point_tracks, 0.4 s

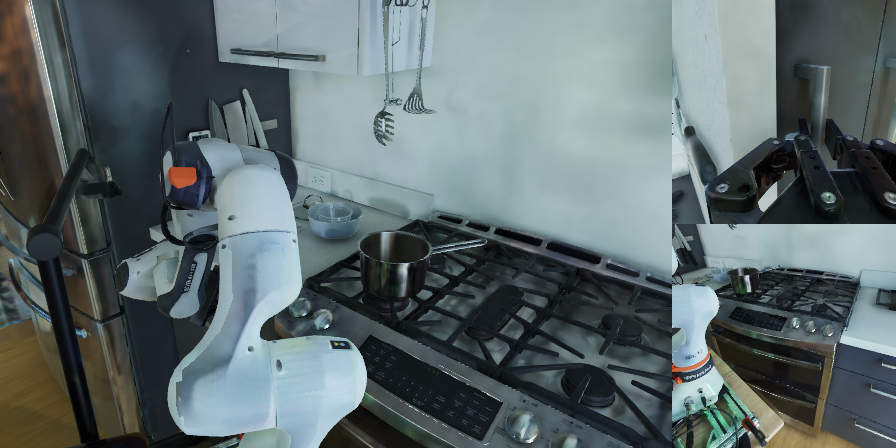R -286 205 1309, 54 26 80, -38 92 -5, 21. Camera 645, 0 -91 -41
0: (199.3, 291.5, 1.213)
1: (235.6, 290.9, 1.310)
2: (229.8, 304.8, 1.308)

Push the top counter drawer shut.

0: (182.7, 287.6, 1.167)
1: (222.6, 285.2, 1.265)
2: (214.2, 305.2, 1.261)
